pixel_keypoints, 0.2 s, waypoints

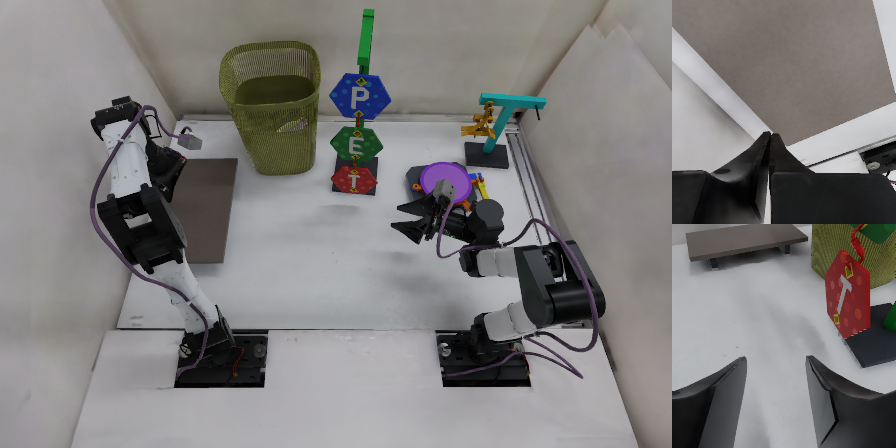R 152 -20 920, -93 -32 16, 36 -81 47, 49. L -410 -70 936, 11 38 92, 87 42 -27, 0. Camera 943, 0 -50 -87

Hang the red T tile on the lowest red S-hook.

R611518499558511501567474505 L306421499337460499331455499
